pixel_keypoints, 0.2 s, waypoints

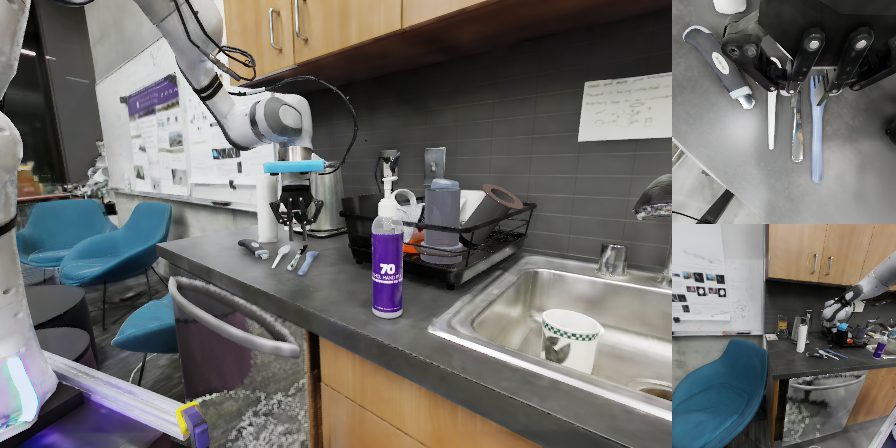R -94 31 805, 3 100 -5, 100 -4 -5, 30. Camera 240, -3 -98 -19

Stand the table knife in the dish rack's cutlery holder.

R463449528451518527473518525
